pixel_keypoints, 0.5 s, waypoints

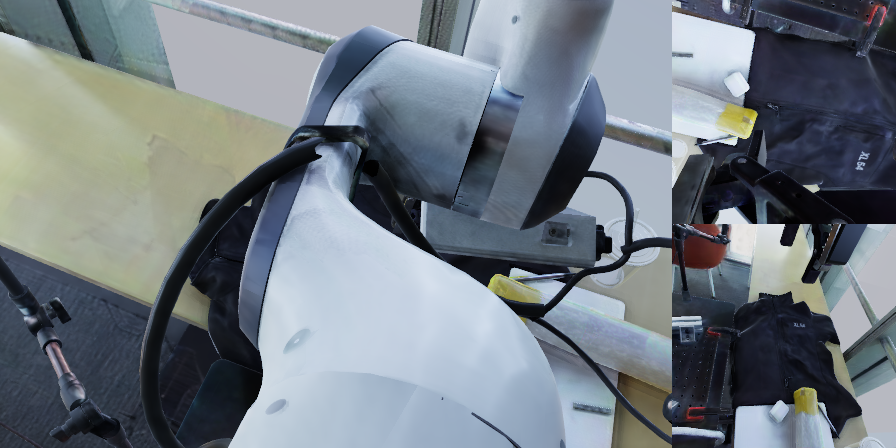R 131 26 694, -3 54 84, -100 -9 3, 90. Camera 1036, 0 -53 -85

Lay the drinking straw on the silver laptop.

R794400669790462667708485645
